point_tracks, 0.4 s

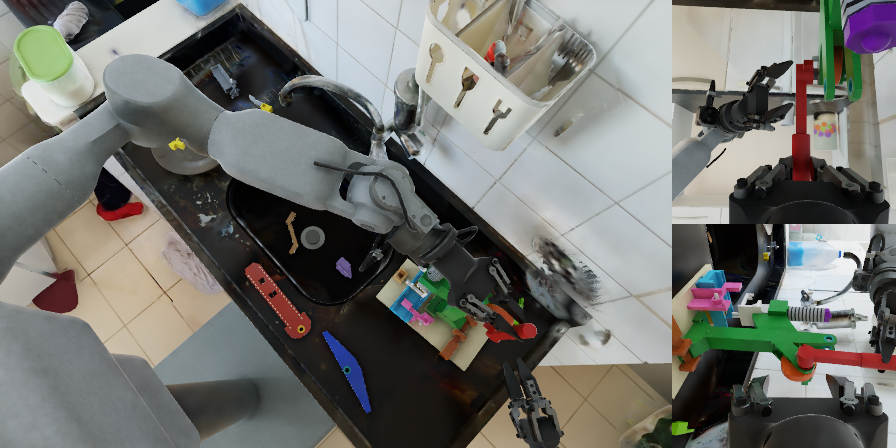R 295 236 671, -19 -88 42, -8 -42 -91, 67. L 269 156 585, 71 70 6, 67 -70 25, 20. Camera 1080, 0 -34 -94
0: (543.3, 447.1, 0.620)
1: (505.6, 368.7, 0.710)
2: (522.6, 363.5, 0.631)
10: (464.5, 273.6, 0.578)
11: (528.9, 320.8, 0.590)
12: (513.6, 341.8, 0.580)

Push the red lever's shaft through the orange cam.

0: (543.3, 447.0, 0.620)
1: (505.5, 368.6, 0.711)
2: (522.6, 363.4, 0.631)
10: (465.7, 270.9, 0.579)
11: (526.7, 322.6, 0.589)
12: (519.1, 333.2, 0.584)
